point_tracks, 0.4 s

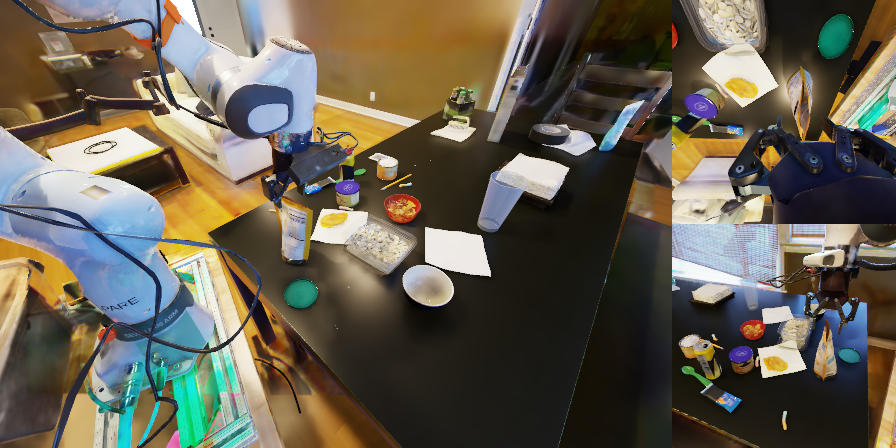R -119 -66 661, -15 62 77, -68 50 -54, 70. Camera 575, -4 -75 -66
0: (290.0, 160.6, 0.568)
1: (302.6, 190.8, 0.685)
2: (275.3, 206.7, 0.637)

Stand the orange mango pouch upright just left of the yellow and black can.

0: (289.4, 170.1, 0.584)
1: (300.7, 198.8, 0.699)
2: (276.4, 213.4, 0.655)
